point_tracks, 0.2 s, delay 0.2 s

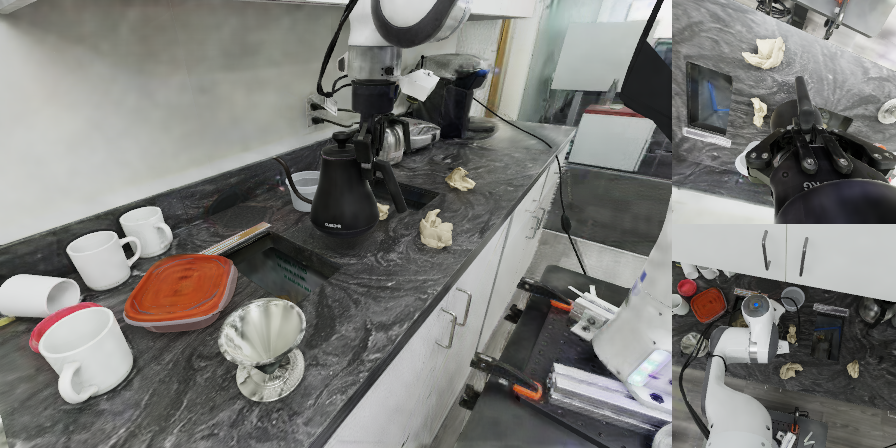R 66 -103 635, 1 86 50, -37 47 -80, 20. Camera 402, -4 -87 -50
0: (372.2, 107.3, 0.574)
1: (372.4, 168.0, 0.651)
2: (366.5, 175.0, 0.619)

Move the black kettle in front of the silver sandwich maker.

0: (376.1, 96.3, 0.568)
1: (374.1, 160.3, 0.637)
2: (371.1, 163.6, 0.621)
